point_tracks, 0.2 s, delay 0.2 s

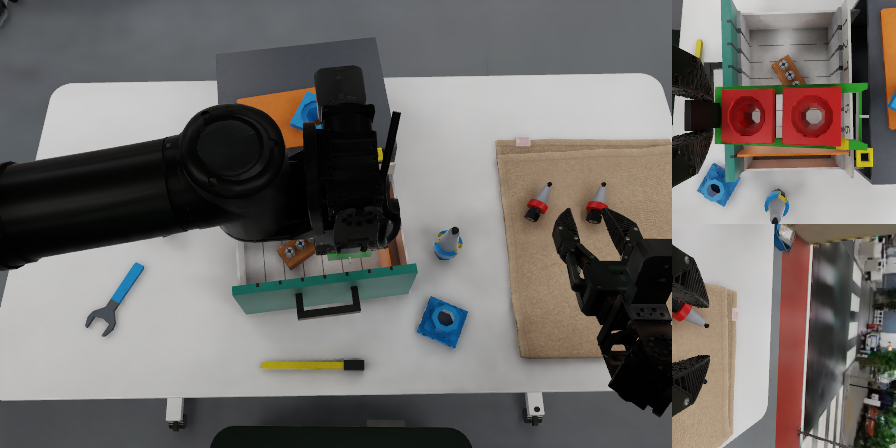R 362 -15 765, 8 -70 71, 99 1 -10, 45. L 18 30 663, 2 32 95, 99 -10 1, 26. Camera 850, -1 -39 -92
0: (610.4, 277.6, 0.679)
1: (563.0, 213.4, 0.768)
2: (610.1, 214.0, 0.762)
10: (351.0, 216.0, 0.549)
11: (368.6, 246.1, 0.663)
12: (332.1, 249.7, 0.662)

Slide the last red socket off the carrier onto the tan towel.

0: (613.9, 276.8, 0.627)
1: (546.9, 216.0, 0.717)
2: (596.0, 206.7, 0.714)
10: (329.2, 223.4, 0.537)
11: (349.8, 243.1, 0.653)
12: (333.7, 242.8, 0.655)
